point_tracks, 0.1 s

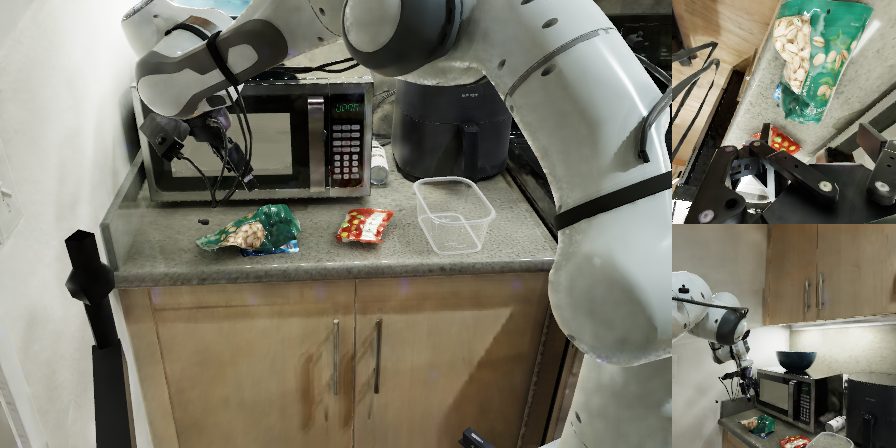R -170 -81 1105, 34 70 63, -51 -43 75, 88. Camera 651, 0 -86 -51
0: (212.0, 127.2, 1.029)
1: (255.1, 191.1, 1.064)
2: (231.9, 168.9, 1.145)

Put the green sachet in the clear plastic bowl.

0: (206.7, 137.5, 1.057)
1: (247.5, 200.9, 1.087)
2: (230.8, 177.0, 1.172)
